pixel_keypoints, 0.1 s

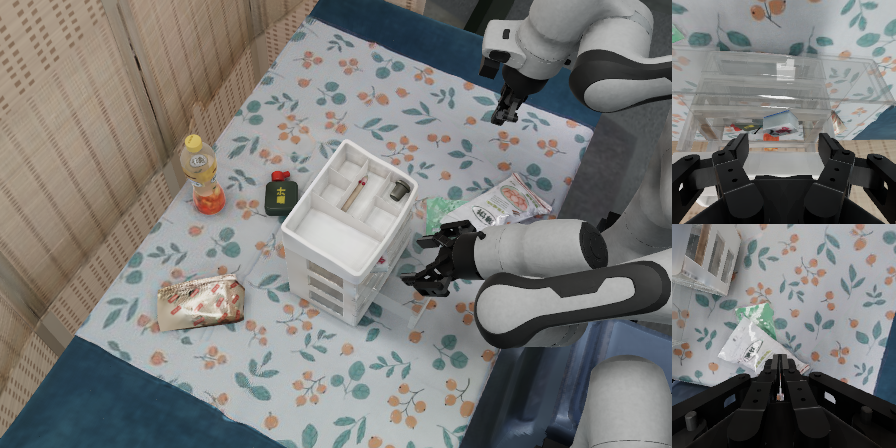R 290 -192 1323, -16 46 88, 24 -84 48, 1. L 136 61 1261, -65 9 75, -42 78 -46, 66. Camera 1327, 0 -50 -87

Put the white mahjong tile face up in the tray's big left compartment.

R688274500662343501664333499 L636543499570580499589518499
